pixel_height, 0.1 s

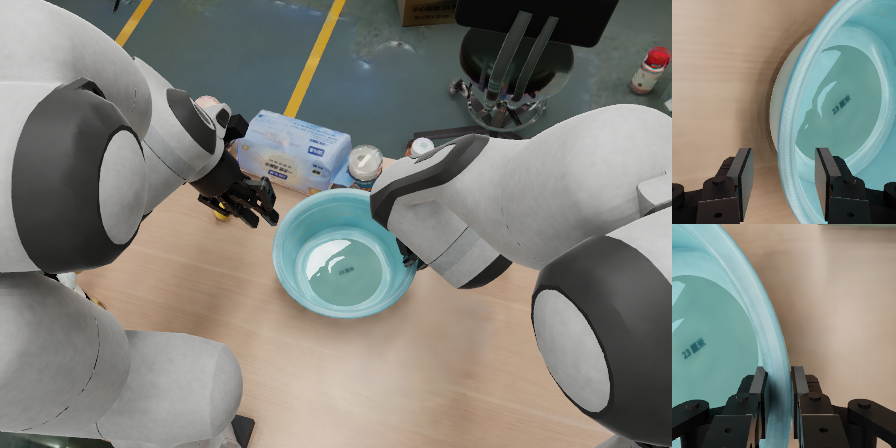R 132 875 452, -29 95 13, 93 32 -21, 12. L -125 834 510, 47 87 -11, 85 -49 -19, 34. Camera 968, 0 86 51, 100 0 0

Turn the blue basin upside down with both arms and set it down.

R416260093500500500488 L265223123500500500501
